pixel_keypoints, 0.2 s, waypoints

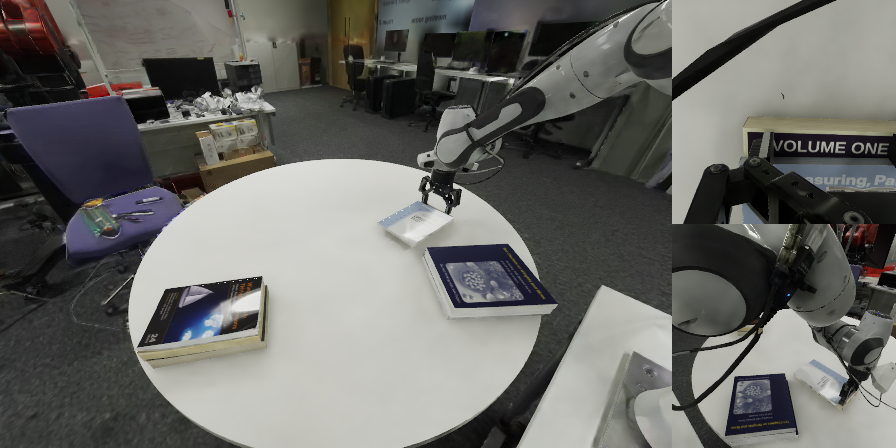R 352 -52 955, 2 81 59, 61 46 -64, 87. Camera 562, -3 -80 -60

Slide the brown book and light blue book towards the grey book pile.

R608430503587466506615486498
